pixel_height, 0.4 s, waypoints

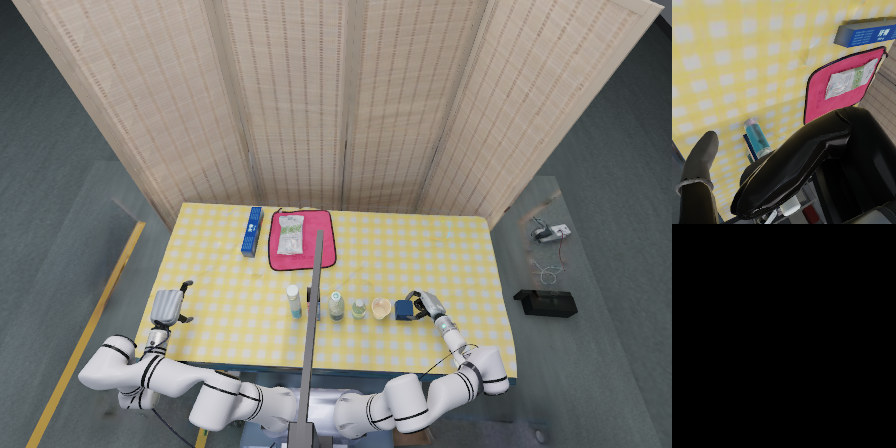R 314 1330 474, -84 54 2, 3 1 100, 55, tips -16 92 127, -25 138 137, -30 87 92, -42 91 72, -59 88 68. L -442 1145 425, 47 77 44, -5 -47 88, 100, tips 11 66 139, 22 155 138, 32 82 94, 39 80 74, 53 87 60. Camera 1418, 2 84 54, 100 -3 0

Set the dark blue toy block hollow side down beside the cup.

R408307072501505504474t500500500i500499500 L191301273500500500503t500501500i500499500m500500500
